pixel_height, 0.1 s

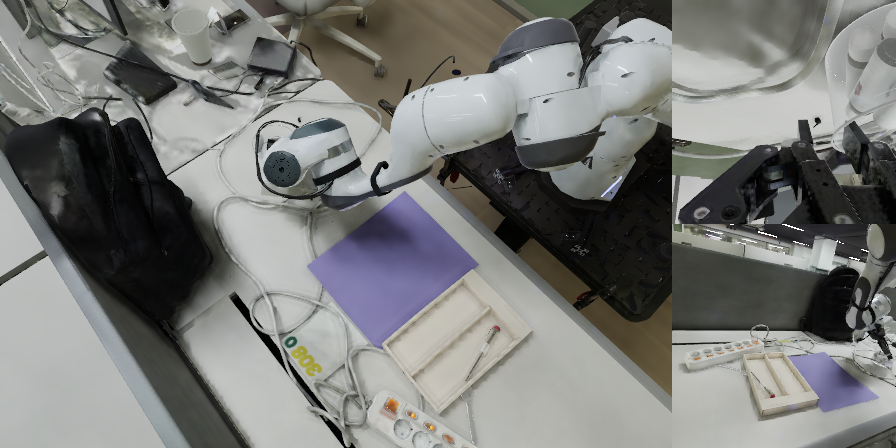R -87 965 693, 2 73 68, -99 -10 13, 30. Camera 1041, 1 90 44, 100 -1 0

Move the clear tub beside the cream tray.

R296145067501497502500
